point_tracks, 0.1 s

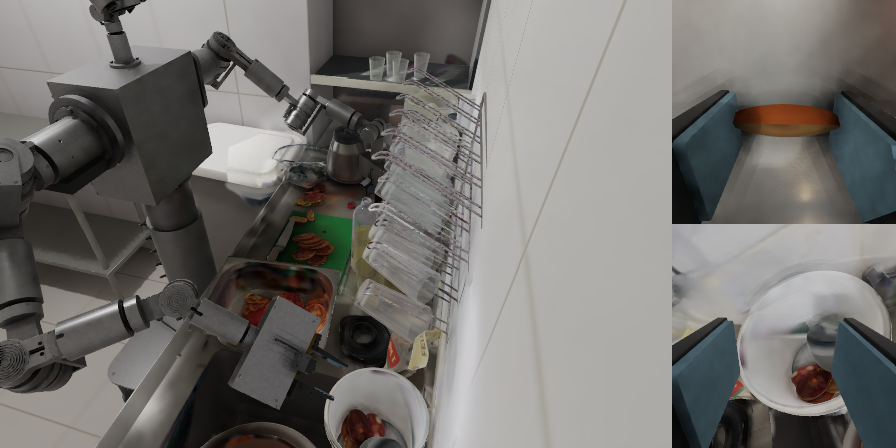R -8 260 678, 83 51 21, -41 83 -38, 46. L 144 -109 1537, 1 78 62, -52 -53 67, 44. Camera 888, 0 -78 -63
0: (269.1, 346.9, 0.653)
1: (339.3, 359.8, 0.690)
2: (323.0, 398.2, 0.665)
10: (375.7, 167.9, 1.462)
11: (369.1, 191.2, 1.558)
12: (378.9, 199.4, 1.515)

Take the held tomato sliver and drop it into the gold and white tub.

0: (269.1, 346.9, 0.652)
1: (339.3, 360.1, 0.690)
2: (323.1, 398.1, 0.665)
10: (375.8, 167.4, 1.463)
11: (369.3, 190.7, 1.560)
12: (378.9, 198.8, 1.518)
